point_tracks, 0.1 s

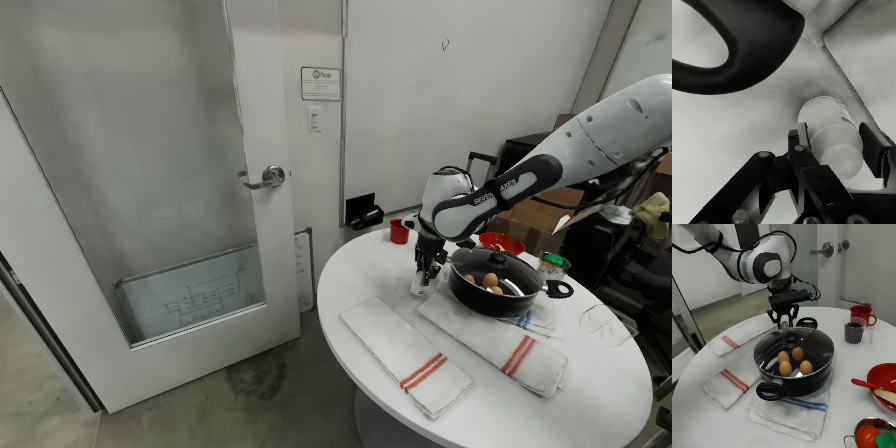R 267 170 841, -3 89 46, 10 46 -88, 37. Camera 602, 2 -88 -47
0: (428.8, 245.8, 0.786)
1: (418.3, 273.0, 0.867)
2: (425.4, 284.7, 0.816)

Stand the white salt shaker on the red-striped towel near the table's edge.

0: (420.8, 245.0, 0.753)
1: (413.1, 276.9, 0.818)
2: (415.4, 281.2, 0.800)
